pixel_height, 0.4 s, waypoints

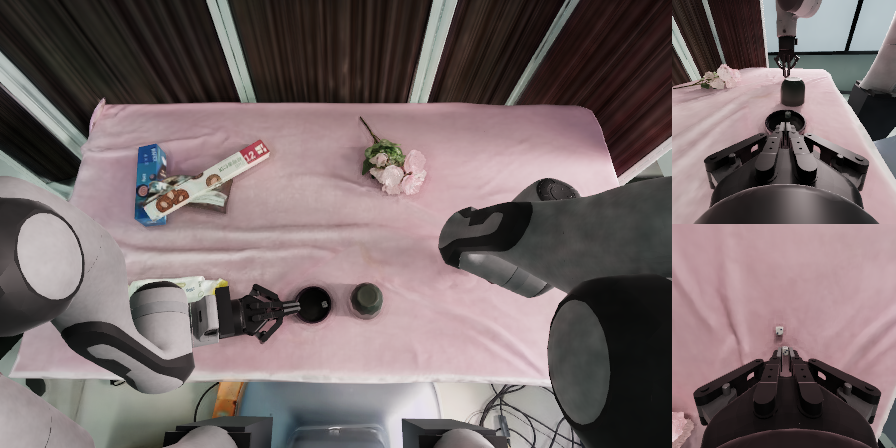R 309 824 262, -3 100 -1, 3 -1 -100, 9. L -114 826 166, 92 33 22, 23 1 -97, 4. Camera 855, -2 91 41, 100 2 0

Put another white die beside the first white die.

R480262022501499497491 L290311023498499501499
